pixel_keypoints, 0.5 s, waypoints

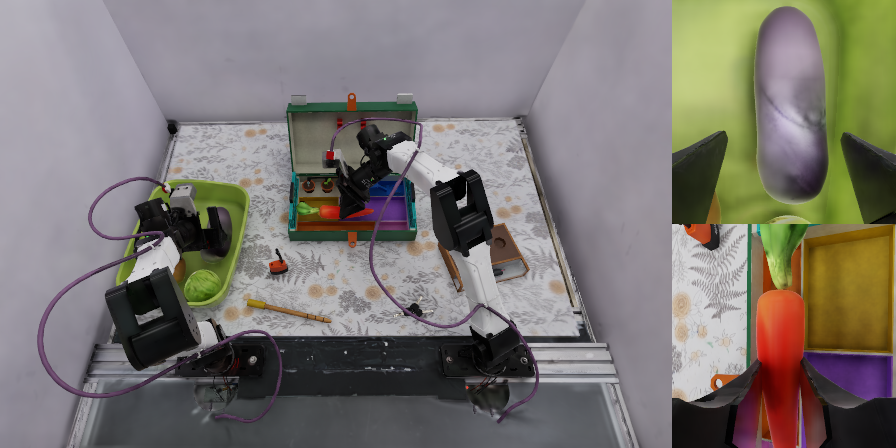R 14 -38 1060, -74 52 42, 0 -63 78, 27. L -333 31 1040, 17 -25 95, 98 -8 -19, 94. Camera 972, -3 -51 -86

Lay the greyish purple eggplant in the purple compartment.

R541452509506493519506486500 L347539500393515499349520500
